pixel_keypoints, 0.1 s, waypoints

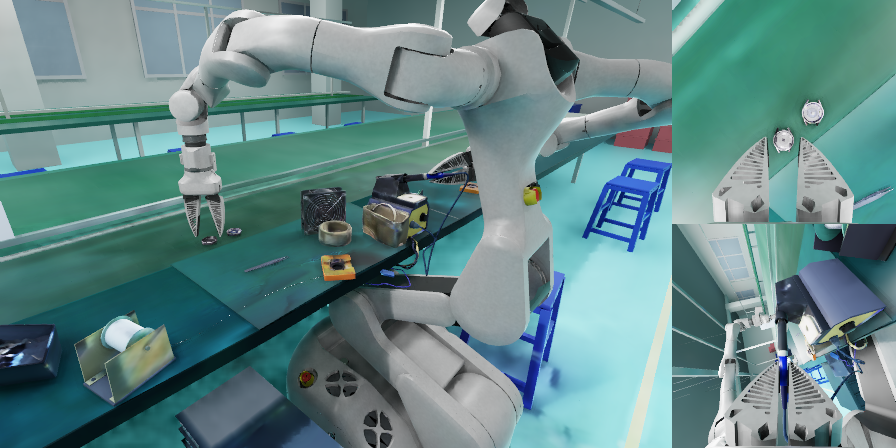R 266 -128 970, -93 30 -22, 25 94 21, 14. L -355 18 1006, -1 91 41, 100 -1 5, 56. Camera 462, 1 -91 -40

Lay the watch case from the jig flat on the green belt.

R636412499598424501599434497 L367448498388509498358510497
